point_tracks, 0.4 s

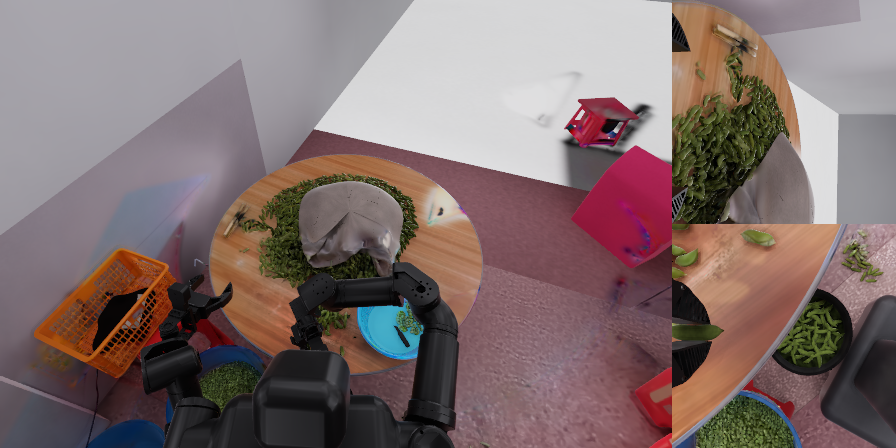R -87 401 1078, 1 65 76, -90 34 -28, 13. L -377 175 1066, 28 -54 79, 96 22 -19, 94. Camera 1147, -1 -65 -76
0: (306.7, 331.6, 0.987)
1: (314.1, 344.0, 1.083)
2: (304.8, 348.5, 1.074)
10: (197.0, 305.2, 0.971)
11: (235.6, 282.3, 1.056)
12: (204.1, 273.6, 1.077)

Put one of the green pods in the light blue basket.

0: (329.2, 320.8, 0.971)
1: (334.3, 334.5, 1.066)
2: (325.9, 338.6, 1.058)
